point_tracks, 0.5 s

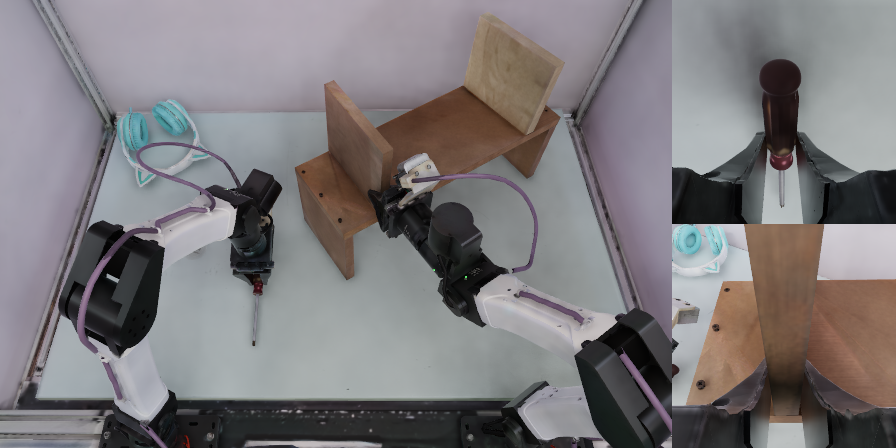R 73 -55 891, -52 -70 49, 85 -46 26, 19. L -153 104 1028, 4 39 92, 100 -1 -4, 22. Camera 949, -2 -54 -84
0: (421.3, 242.1, 0.832)
1: (369.2, 196.7, 0.886)
2: (388.3, 186.6, 0.896)
10: (246.2, 256.8, 0.918)
11: (268.8, 276.7, 1.028)
12: (247.7, 276.9, 1.029)

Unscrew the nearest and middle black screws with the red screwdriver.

0: (421.3, 242.1, 0.832)
1: (374.0, 194.2, 0.888)
2: (383.7, 189.0, 0.893)
10: (244.3, 259.4, 0.927)
11: (260.1, 281.5, 1.036)
12: (250.0, 281.6, 1.036)
